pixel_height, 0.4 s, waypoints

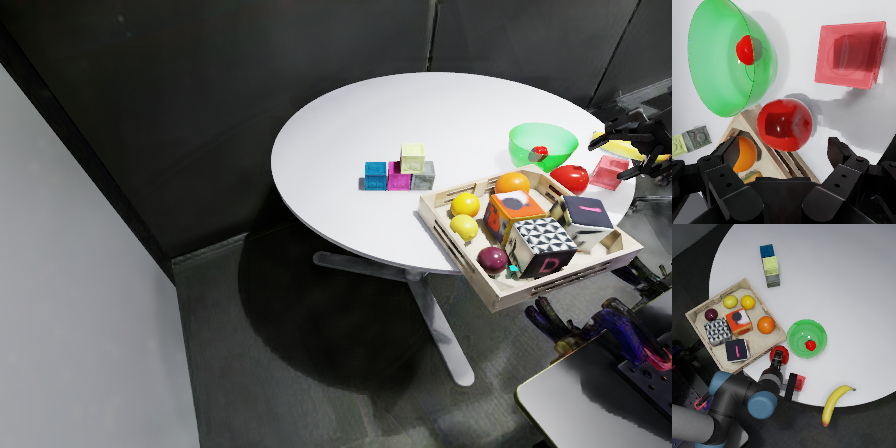R 541 446 577, -50 82 29, 70 58 -43, 85. Camera 548, -6 71 70, 100 8 0

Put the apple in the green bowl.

R566182034500500500501
